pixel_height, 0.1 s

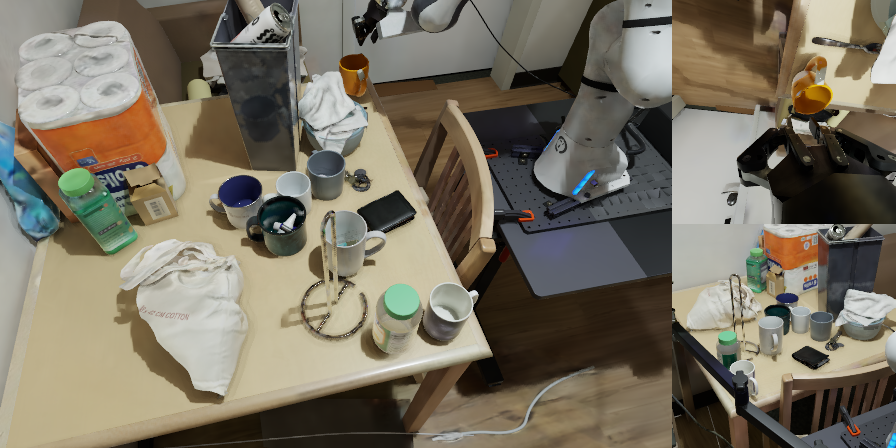R 78 652 1099, -24 89 38, -91 -7 -42, 36. Camera 802, -1 81 59, 100 1 0

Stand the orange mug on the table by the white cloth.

R372033175499500501541
